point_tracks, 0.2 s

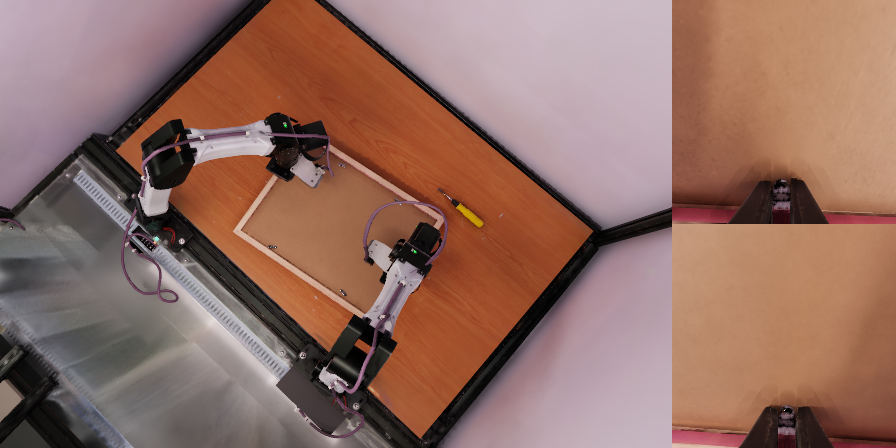R 154 125 1311, -1 20 98, 53 -83 18, 7. L -120 -146 1360, -1 18 98, -51 85 -16, 7. Camera 1357, 0 -19 -98
0: (403.8, 268.2, 1.193)
1: (394.4, 278.3, 1.308)
2: (399.9, 269.3, 1.313)
10: (286.3, 153.4, 1.242)
11: (287.3, 172.2, 1.357)
12: (292.7, 163.6, 1.362)

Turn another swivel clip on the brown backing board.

0: (422.7, 293.1, 1.151)
1: (411.9, 299.7, 1.267)
2: (417.1, 293.4, 1.270)
10: (303.5, 166.5, 1.207)
11: (306.6, 185.0, 1.323)
12: (310.7, 178.4, 1.326)
